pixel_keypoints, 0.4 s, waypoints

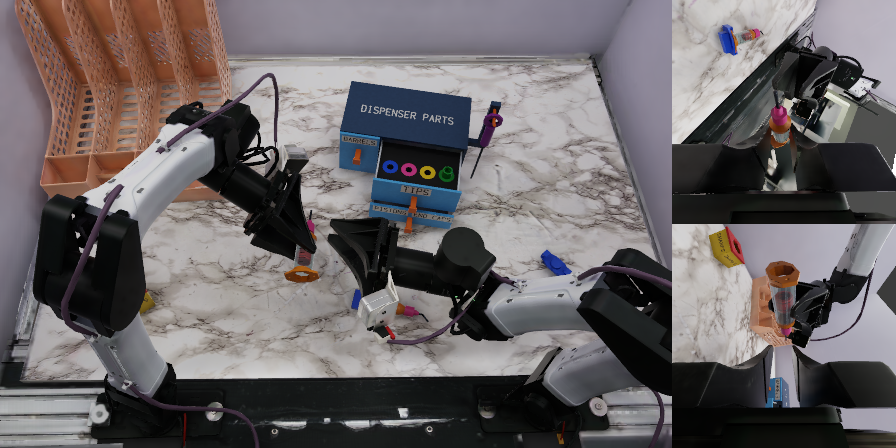R 4 20 836, -98 -18 6, 7 -66 -75, 32. L -48 31 810, 81 53 26, 54 -50 -68, 28. Camera 917, 1 -50 -87

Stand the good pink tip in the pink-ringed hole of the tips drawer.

R578533495497531494500496488 L398464499471527512464536489
